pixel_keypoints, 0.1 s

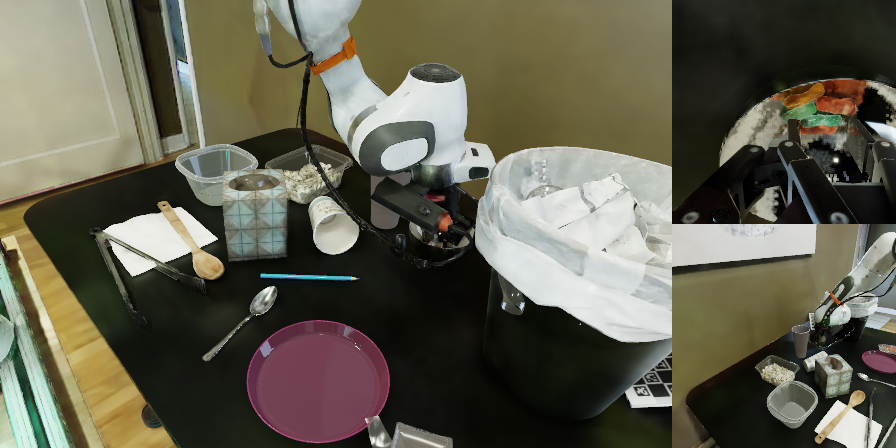R 198 35 806, 18 70 69, -65 -44 62, 40. Camera 492, 4 -83 -55

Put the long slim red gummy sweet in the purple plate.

R605462509618539513595519508
